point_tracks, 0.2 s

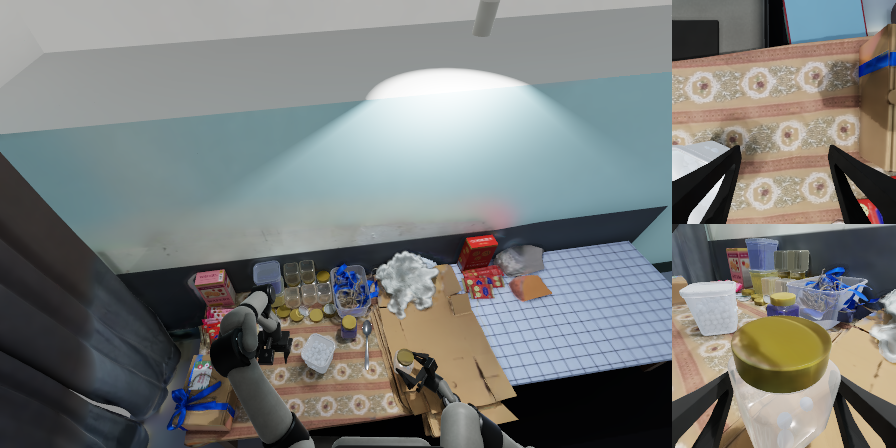R 243 490 1175, -77 -40 50, 63 -56 53, 75. L -202 448 1090, 1 94 34, -100 0 3, 71. Camera 1283, -3 -68 -73
0: (435.5, 383.2, 1.115)
1: (397.2, 372.6, 1.149)
2: (411.2, 351.4, 1.200)
10: (271.9, 329.7, 1.049)
11: (260.9, 359.7, 1.091)
12: (288.5, 360.0, 1.089)

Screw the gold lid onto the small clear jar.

0: (444.9, 379.3, 1.126)
1: (408.6, 366.0, 1.168)
2: (418.6, 350.7, 1.205)
10: (271.4, 329.8, 1.050)
11: (260.4, 360.1, 1.091)
12: (288.5, 360.2, 1.089)
